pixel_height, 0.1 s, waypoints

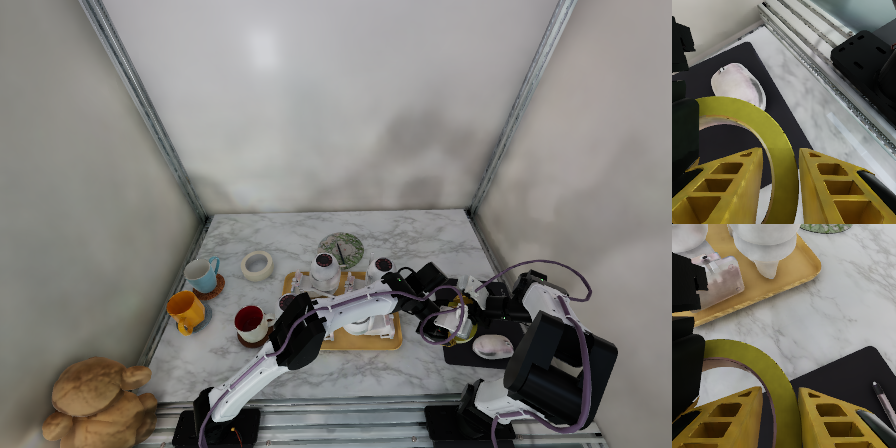R 318 723 372, -62 66 42, 50 -8 87, 22. L 292 732 289, 71 61 -36, -54 13 -83, 21. Camera 841, -2 72 69, 100 2 0

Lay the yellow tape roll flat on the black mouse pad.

R456305117501499499478 L454337111498501500515
